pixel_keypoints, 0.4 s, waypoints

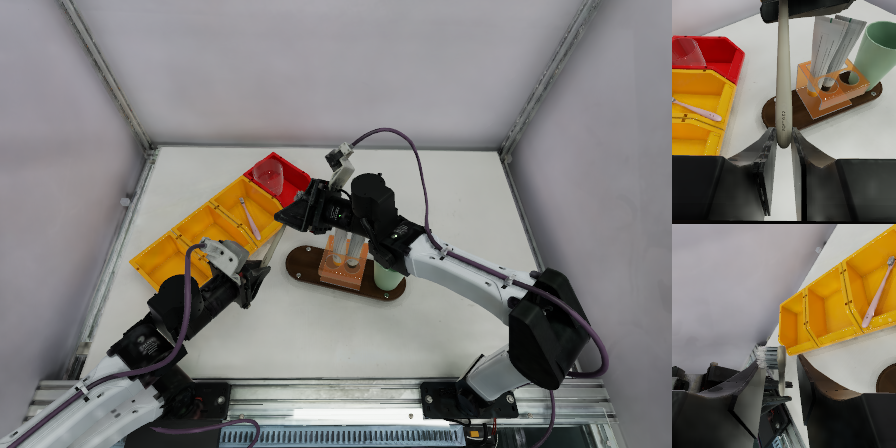R -100 -19 720, -89 -30 36, 38 -1 93, 32. L -150 87 737, 59 -56 58, 80 52 -31, 12. Camera 862, 3 -55 -83

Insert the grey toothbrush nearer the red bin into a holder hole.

R503513500447485521452486480 L381625500437574496418553504
